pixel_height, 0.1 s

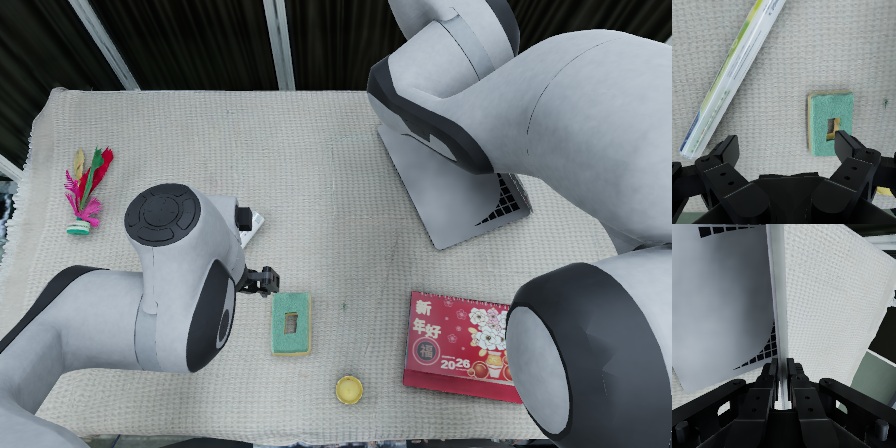R 251 676 441, 50 86 -8, 84 -46 30, 7. L -158 723 160, 0 100 0, 100 0 1, 85. Camera 872, 0 94 35, 100 0 0

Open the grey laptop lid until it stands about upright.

R505110209492500524493 L236291149500500500500
